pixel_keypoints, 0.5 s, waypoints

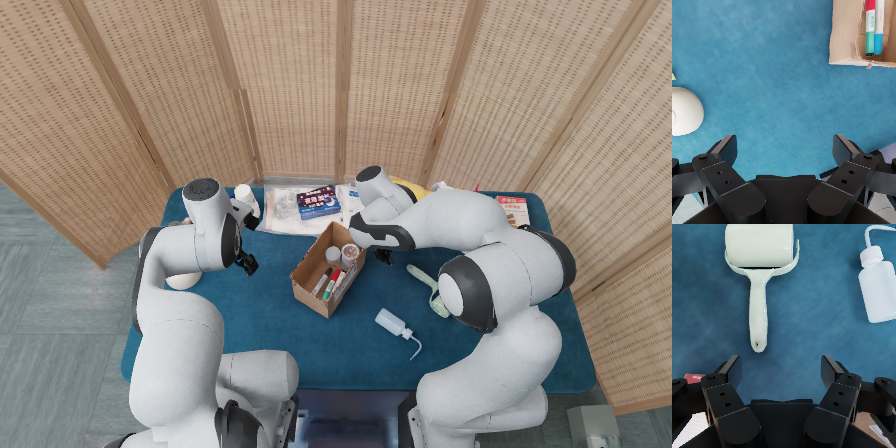R 188 88 1225, 33 66 68, -70 65 -29, 69. L -262 106 1049, -1 53 85, 86 43 -26, 85. Camera 1226, 1 -53 -85

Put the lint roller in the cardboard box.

R573506545591536533571564526 L391526500417574500385547500
